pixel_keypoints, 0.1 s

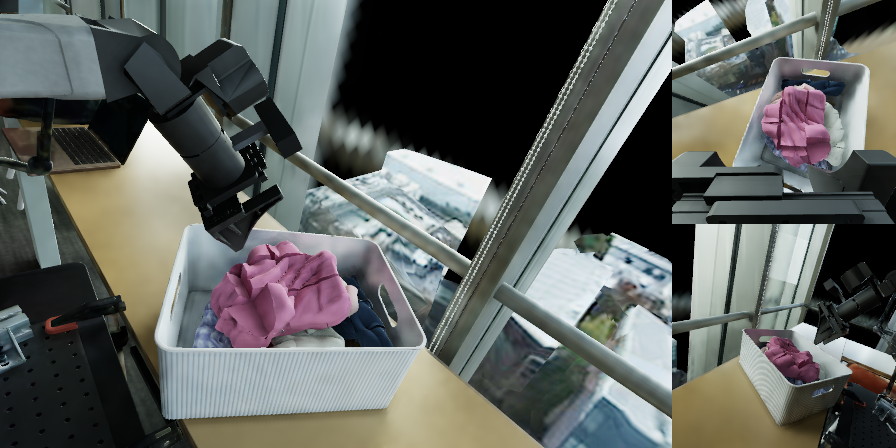R -155 5 517, 27 55 79, 43 67 -61, 72. Camera 537, 23 -85 -48

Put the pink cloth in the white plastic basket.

R346427509388476509404544503
